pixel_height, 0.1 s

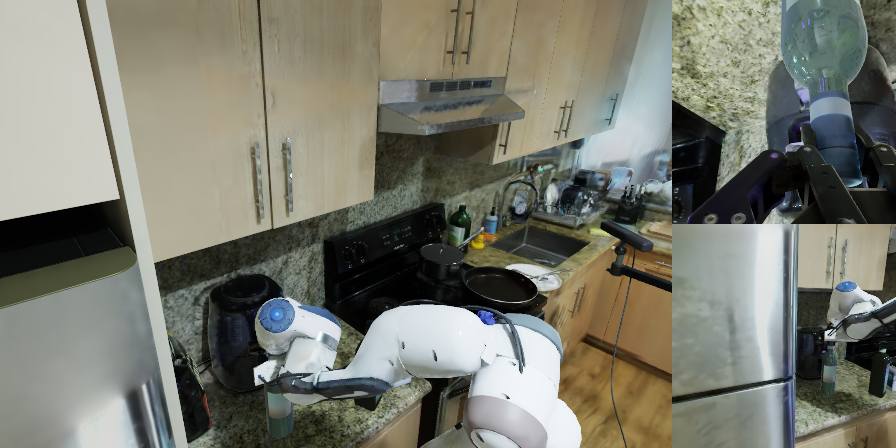R -163 715 852, -14 78 61, -97 0 -23, 29. Camera 1019, 0 38 93, 100 0 0

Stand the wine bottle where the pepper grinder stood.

R271355301501500500471
